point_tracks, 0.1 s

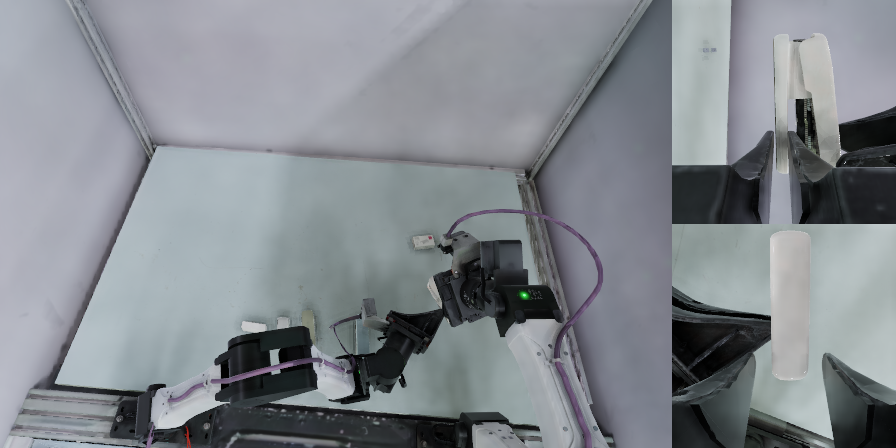R 243 162 819, -19 6 98, 92 -32 20, 50. L 215 191 864, 54 -70 46, 1 -54 -84, 9. Camera 938, 2 -54 -84
0: (490.1, 314.2, 0.701)
1: (441.5, 311.1, 0.812)
2: (471.4, 298.4, 0.826)
10: (411.2, 362.7, 0.809)
11: (438.5, 311.6, 0.852)
12: (435.4, 316.4, 0.877)

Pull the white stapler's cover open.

0: (488.7, 316.6, 0.709)
1: (440.7, 314.6, 0.819)
2: (470.5, 301.7, 0.833)
10: (411.1, 362.6, 0.810)
11: (438.0, 312.4, 0.856)
12: (435.9, 315.7, 0.873)
